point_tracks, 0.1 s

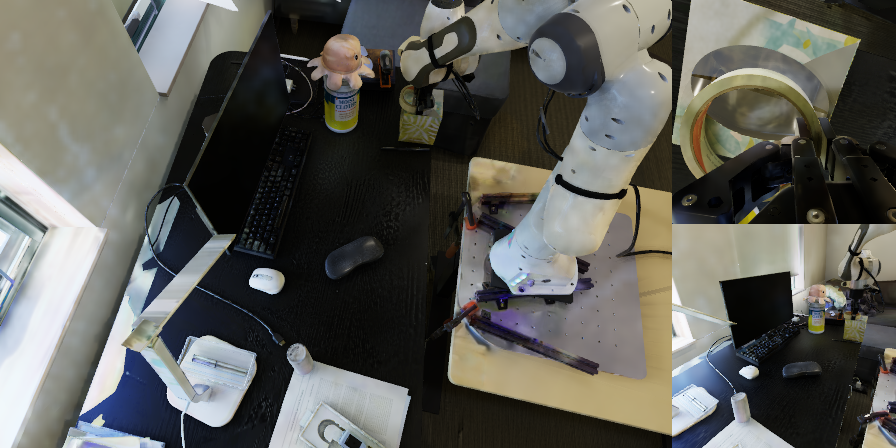R 243 -335 1257, 0 46 89, 13 88 -46, 11. Camera 1102, 1 -46 -89
0: (426.8, 77.9, 1.150)
1: (418.0, 105.2, 1.264)
2: (420.3, 113.2, 1.250)

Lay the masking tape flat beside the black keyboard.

0: (427.4, 78.0, 1.147)
1: (418.6, 106.9, 1.258)
2: (420.1, 112.1, 1.249)
